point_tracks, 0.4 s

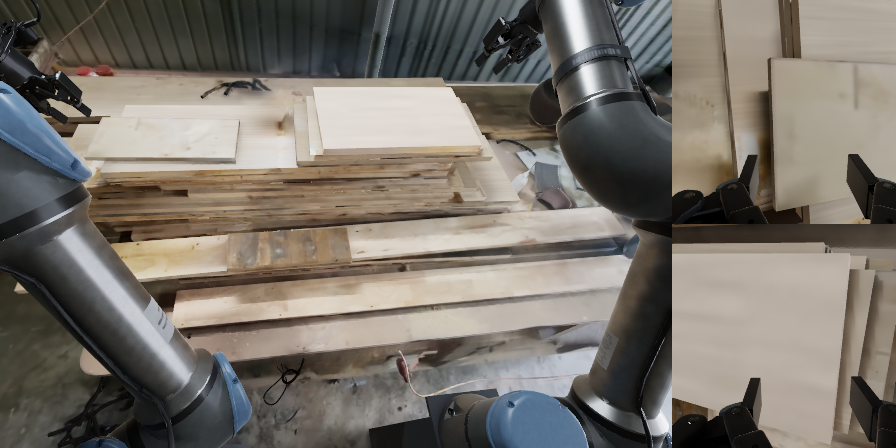R 376 -390 792, -45 44 78, 88 5 47, 61. L -610 -254 749, 24 39 89, 97 -20 -17, 62. Camera 849, 9 -56 -82
0: (532.7, 20.7, 0.699)
1: (476.9, 61.3, 0.773)
2: (498.4, 70.8, 0.812)
10: (17.8, 74.5, 0.643)
11: (89.9, 111.2, 0.742)
12: (61.1, 120.1, 0.756)

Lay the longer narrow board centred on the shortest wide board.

0: (483.5, 22.6, 0.720)
1: (434.3, 62.5, 0.796)
2: (457.9, 71.5, 0.833)
10: (17.6, 74.1, 0.642)
11: (89.7, 110.9, 0.742)
12: (60.9, 119.8, 0.756)
